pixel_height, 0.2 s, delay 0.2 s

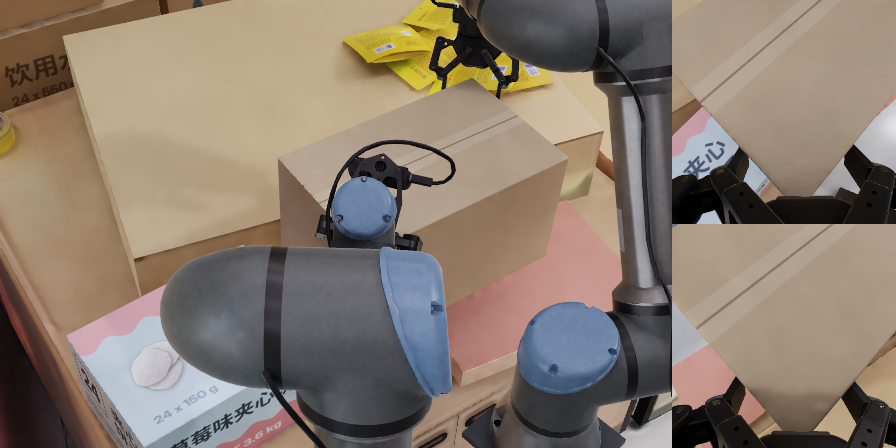R 229 1081 1350, -12 84 -53, -98 0 21, 88. L 50 1079 1014, 6 82 57, 97 9 -22, 88. Camera 1311, 0 71 70, 100 0 0

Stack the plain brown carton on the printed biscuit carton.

R453105235500500501499 L355247239501500500500
